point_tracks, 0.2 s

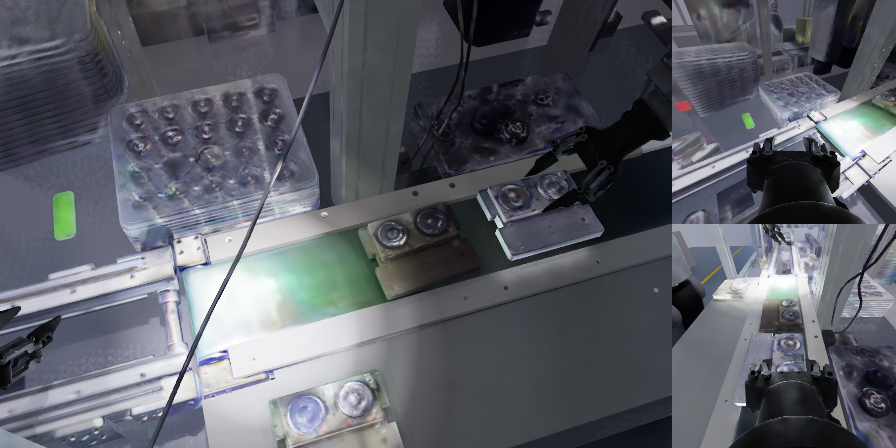R 312 -49 877, -71 53 46, -28 -81 51, 63. L -371 114 699, 18 -34 92, 97 19 -12, 55. Camera 778, 0 -52 -85
0: (609.9, 145.9, 0.821)
1: (550.3, 213.9, 0.855)
2: (525.6, 171.9, 0.898)
10: (-42.4, 373.6, 0.589)
11: (62.9, 323.1, 0.695)
12: (7.4, 310.3, 0.704)

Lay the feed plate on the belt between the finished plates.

0: (611.4, 143.0, 0.820)
1: (548.5, 206.5, 0.858)
2: (528.6, 171.9, 0.892)
10: (-42.4, 373.6, 0.589)
11: (63.2, 323.2, 0.695)
12: (7.2, 310.3, 0.704)
